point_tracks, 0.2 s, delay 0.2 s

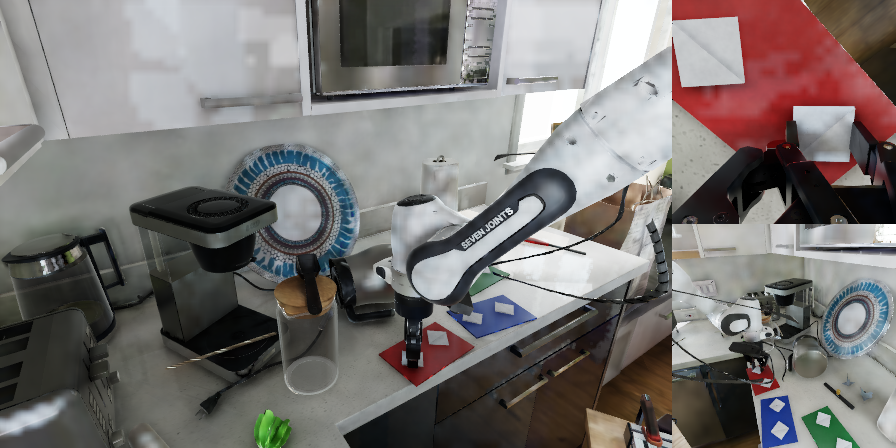R 160 274 783, 6 92 38, -18 38 -91, 43. Camera 576, -3 -92 -38
0: (413.7, 306.6, 0.738)
1: (412.6, 344.8, 0.811)
2: (412.7, 365.8, 0.754)

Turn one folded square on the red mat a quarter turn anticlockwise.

0: (412.6, 308.0, 0.739)
1: (410.2, 346.0, 0.813)
2: (410.7, 366.8, 0.757)
